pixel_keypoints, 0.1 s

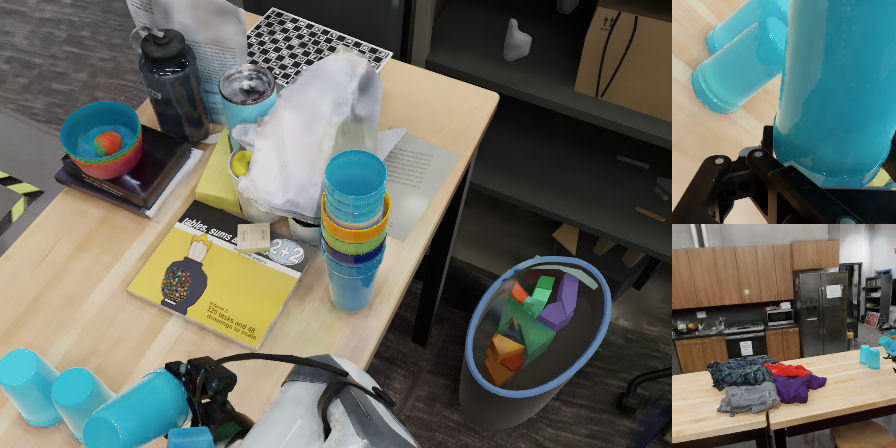R -197 202 800, -69 -28 66, 19 -96 -20, 74. Camera 910, 0 -58 -82

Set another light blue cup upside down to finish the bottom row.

R380831555310820532326734559
